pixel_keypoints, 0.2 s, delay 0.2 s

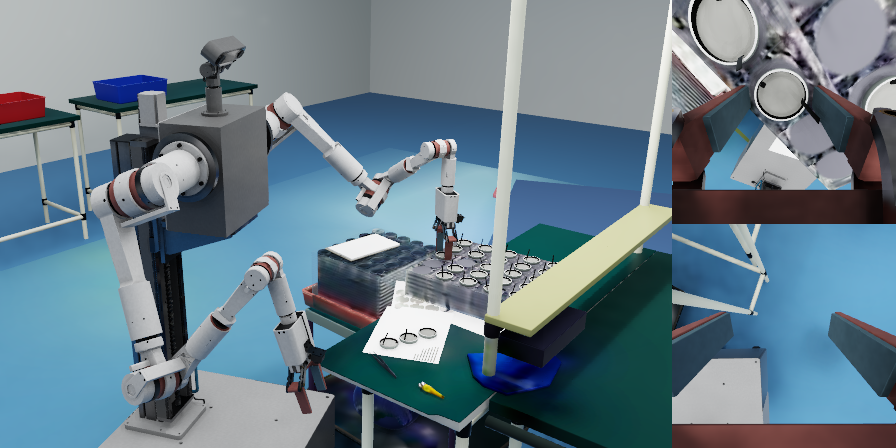R -44 372 1533, 27 93 26, -33 34 -88, 78. L 316 84 2147, 0 94 34, 24 33 -91, 57. Base. Camera 902, 0 -94 -34

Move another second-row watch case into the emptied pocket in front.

R463689500487745500471784500 L609482500612547499601531502 B500500500
